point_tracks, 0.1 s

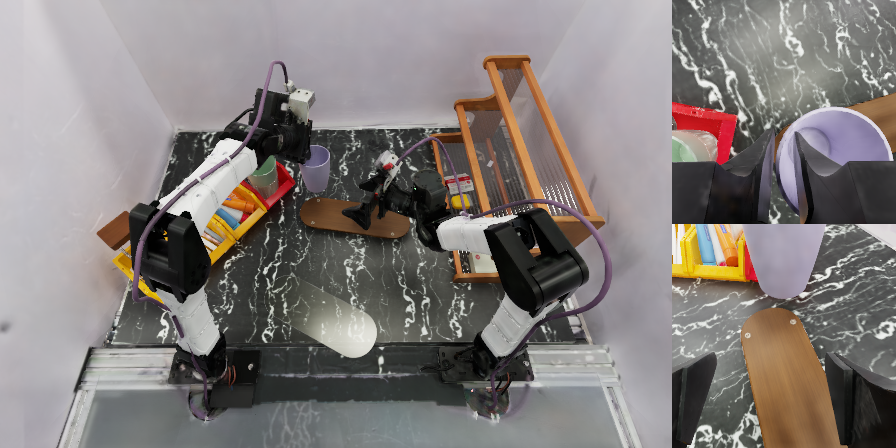R 47 -67 856, -88 -32 35, 47 -72 51, 90. L -74 -178 857, 40 -24 88, 89 31 -32, 11. Camera 849, -2 -51 -86
0: (400.9, 211.8, 0.814)
1: (345.0, 212.5, 0.828)
2: (364.6, 182.1, 0.884)
10: (279.5, 155.2, 0.751)
11: (311.5, 153.6, 0.852)
12: (300.6, 150.6, 0.862)

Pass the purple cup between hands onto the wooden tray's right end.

0: (393.5, 207.7, 0.831)
1: (338.7, 210.7, 0.836)
2: (355.5, 177.3, 0.887)
10: (284.2, 170.6, 0.767)
11: (316.9, 164.6, 0.862)
12: (310.4, 161.9, 0.870)
